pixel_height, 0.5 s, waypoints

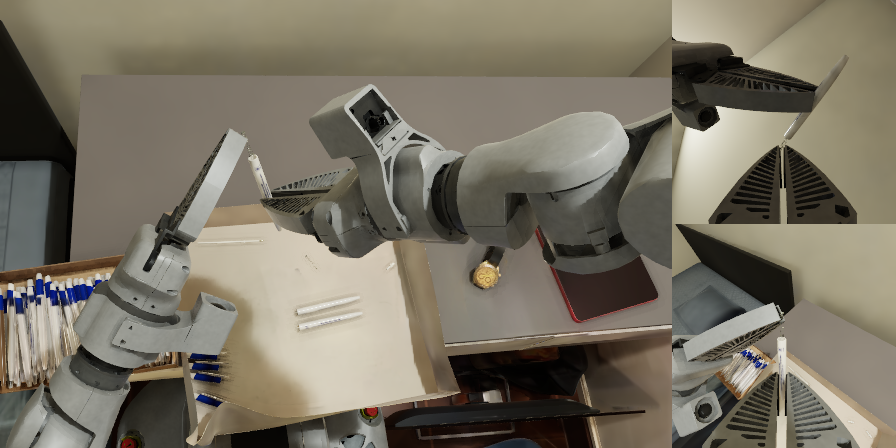R 22 558 244, -53 80 29, 63 15 76, 8. L -28 501 277, 45 -42 79, -17 83 53, 4. Camera 881, 14 92 37, 99 -15 0

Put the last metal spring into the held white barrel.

R277202322500500500496 L233151374500500500498
